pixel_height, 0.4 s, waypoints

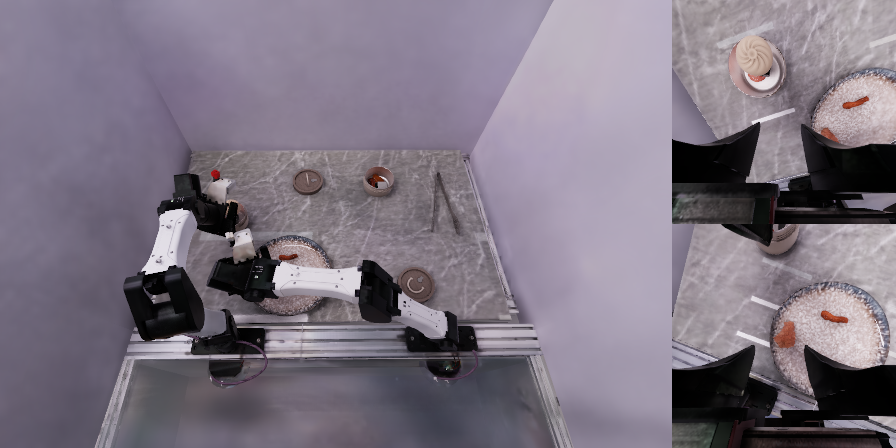R -227 839 339, -31 69 66, 92 5 38, 78. L -326 820 479, 15 86 49, 96 0 -30, 65. Camera 954, 2 86 52, 100 -2 0

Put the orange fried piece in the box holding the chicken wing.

R252276101503504494501 L223230139505501498501
